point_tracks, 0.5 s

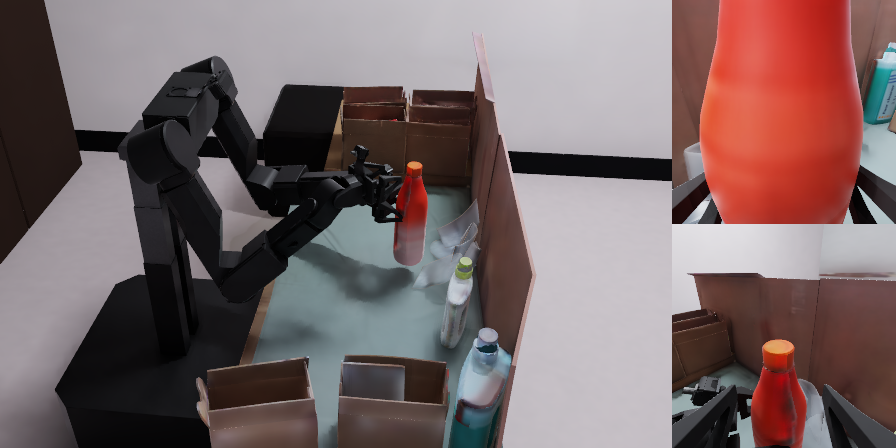R 133 -123 1750, 83 -31 46, 55 46 -69, 66. L 199 -34 1872, 76 38 -53, -65 42 -63, 80. Camera 1193, 0 -83 -56
0: (349.7, 188.6, 1.695)
1: (379.0, 167.8, 1.779)
2: (399.9, 182.0, 1.720)
10: (374.9, 195.3, 1.936)
11: (399.0, 219.2, 1.841)
12: (421.0, 203.8, 1.904)

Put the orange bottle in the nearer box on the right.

0: (349.8, 187.7, 1.695)
1: (378.9, 166.6, 1.780)
2: (400.1, 181.0, 1.720)
10: (374.8, 192.6, 1.929)
11: (403.6, 212.5, 1.845)
12: (416.9, 203.1, 1.883)
